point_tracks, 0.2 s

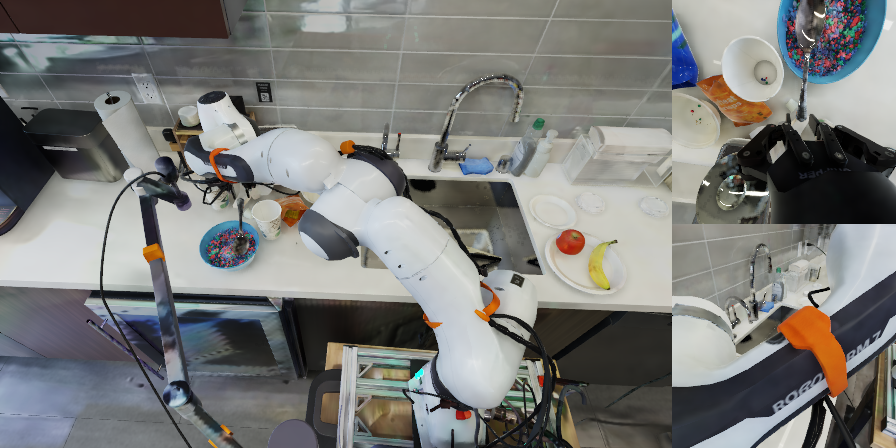R -294 -93 1143, 1 61 79, -99 13 -9, 38. Camera 1131, 0 -62 -78
0: (232.5, 165.8, 1.048)
1: (250.8, 193.1, 1.146)
2: (231.8, 195.4, 1.140)

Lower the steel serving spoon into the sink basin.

0: (228.9, 167.7, 1.044)
1: (247.2, 195.4, 1.141)
2: (227.9, 197.6, 1.135)
